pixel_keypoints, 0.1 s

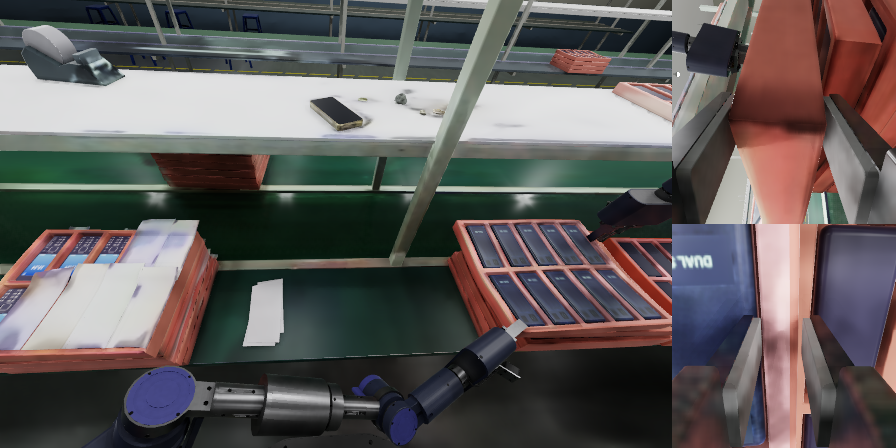R 731 36 700, -6 59 81, 100 -1 8, 18. L 370 222 521, 87 -31 40, -5 73 68, 35. Camera 754, 5 -67 -74

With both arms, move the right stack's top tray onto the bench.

R804479500754519500764519499 L639704500670666495682651505
